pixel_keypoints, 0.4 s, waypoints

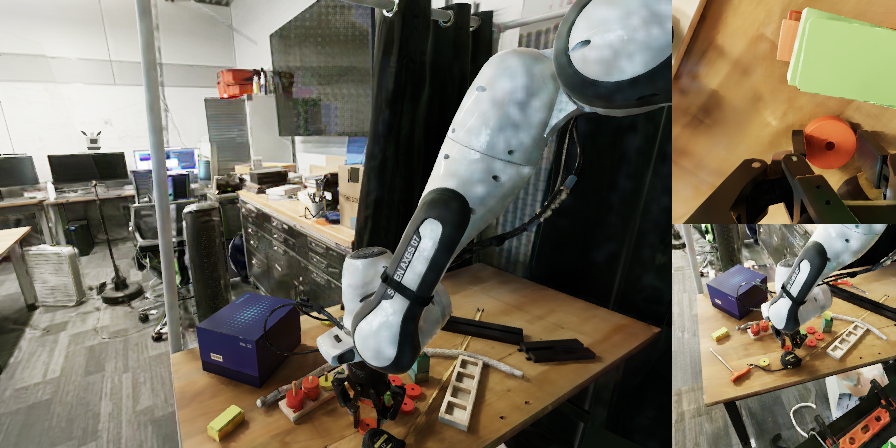R 61 378 656, 3 96 26, 93 6 -35, 35. Camera 551, -3 -97 -26

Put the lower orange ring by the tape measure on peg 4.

R523675484514755481535764485
